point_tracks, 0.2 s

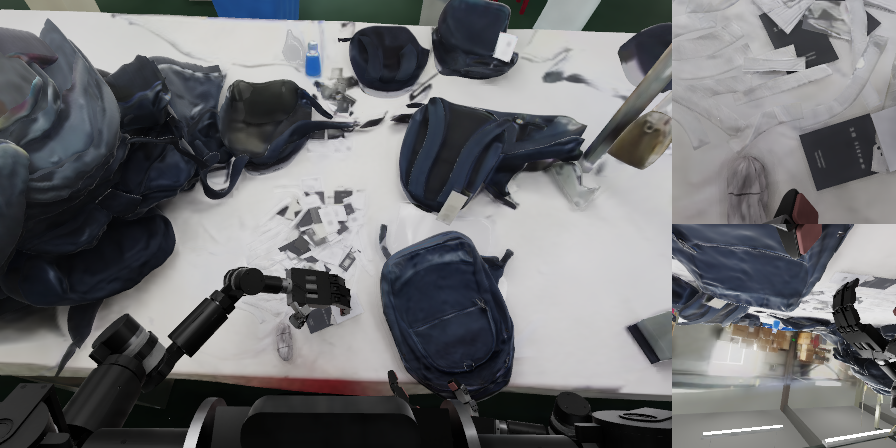R 285 421 1154, -38 3 93, -72 -64 -27, 112, tips -37 85 166, 51 207 225, 47 234 200, 47 253 168. L -89 287 1359, 30 93 19, -39 30 -87, 113, tips -32 -92 164, 47 -211 207, 44 -236 181, 34 -257 152. Camera 1390, 0 -49 -87
0: (470.8, 394.1, 1.043)
1: (456.7, 392.3, 1.172)
2: (424.9, 365.8, 1.136)
3: (-0.037, 0.085, 0.166)
4: (0.051, 0.207, 0.225)
5: (0.047, 0.234, 0.200)
6: (0.047, 0.253, 0.168)
10: (296.3, 279.7, 1.336)
11: (298.6, 324.5, 1.301)
12: (317.0, 304.2, 1.417)
13: (-0.032, -0.092, 0.164)
14: (0.047, -0.211, 0.207)
15: (0.044, -0.236, 0.181)
16: (0.034, -0.257, 0.152)

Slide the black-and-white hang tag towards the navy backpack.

0: (470.8, 394.2, 1.043)
1: (456.7, 392.4, 1.172)
2: (425.0, 365.9, 1.136)
3: (-0.036, 0.085, 0.166)
4: (0.050, 0.207, 0.225)
6: (0.046, 0.253, 0.168)
10: (296.9, 286.1, 1.326)
11: (300.8, 331.2, 1.292)
12: (318.2, 309.7, 1.409)
15: (0.045, -0.237, 0.181)
16: (0.034, -0.258, 0.153)
